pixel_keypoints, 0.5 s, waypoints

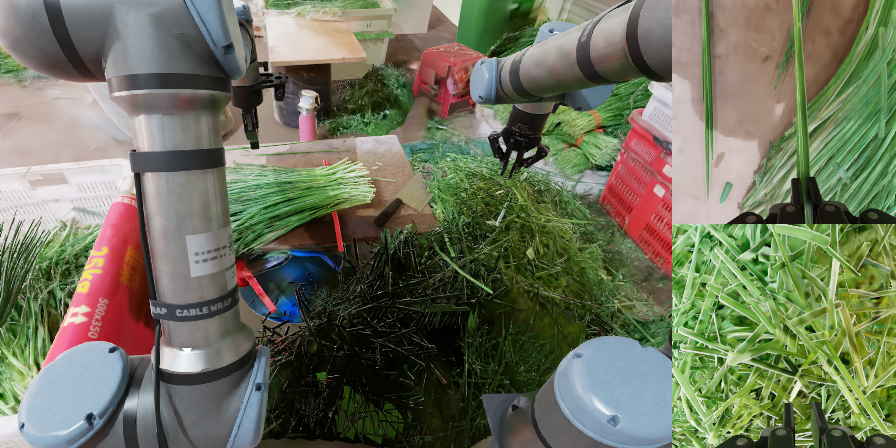R 410 -125 941, -1 72 69, 83 39 -40, 15. L -208 -205 1011, 0 72 69, 15 68 -71, 7. Camera 658, 0 -72 -69

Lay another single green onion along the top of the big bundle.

R687355500665419499677424501 L418372412429441423428434419
